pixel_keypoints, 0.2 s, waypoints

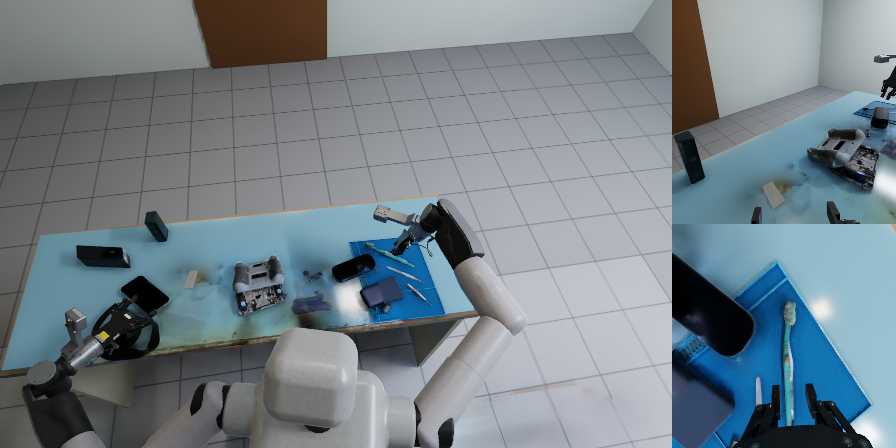R 199 79 1335, -30 38 87, 44 -76 48, 26. L -544 233 1122, 54 -53 66, 83 48 -29, 70. Camera 1244, 2 -53 -85

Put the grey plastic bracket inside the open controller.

R576513491556542489562522493
